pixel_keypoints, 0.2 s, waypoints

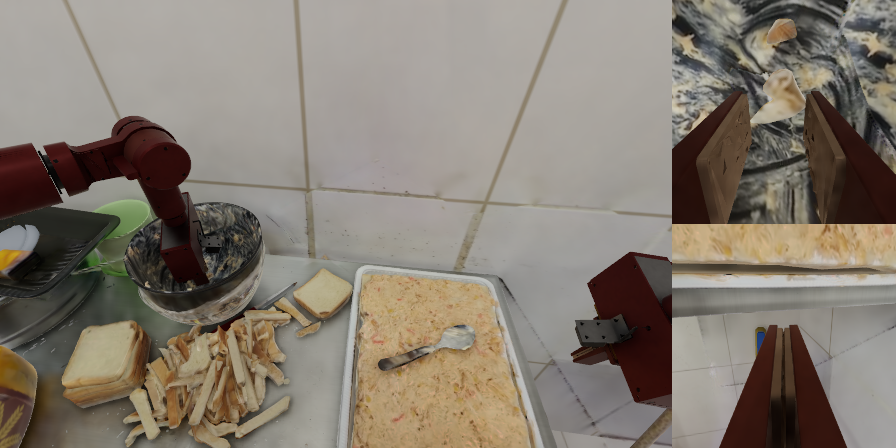R 335 177 427, -7 63 77, 14 -76 63, 0. L -259 95 614, 0 73 68, 34 64 -69, 22. Base. Camera 570, 0 -75 -66

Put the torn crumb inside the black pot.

R826644500 L350529538369601537368581528 B500500500
